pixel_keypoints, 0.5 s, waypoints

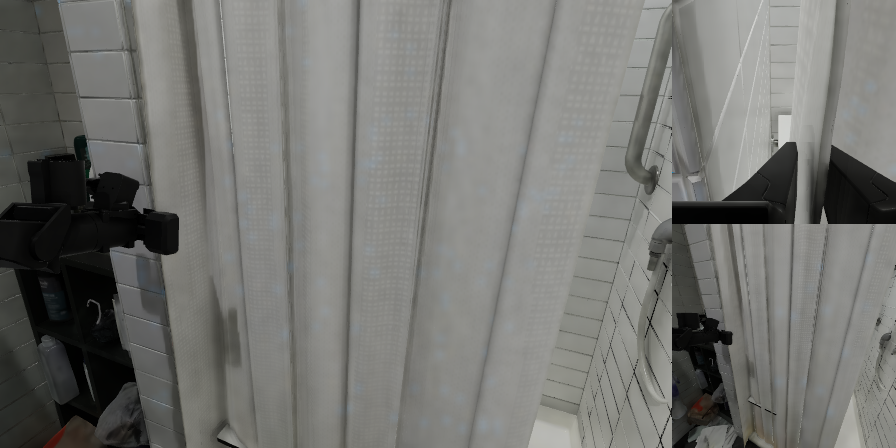R -298 -3 693, 42 -11 90, 91 14 -40, 8. Camera 481, 0 -94 -34

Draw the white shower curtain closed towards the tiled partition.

R267510499320494507344500492
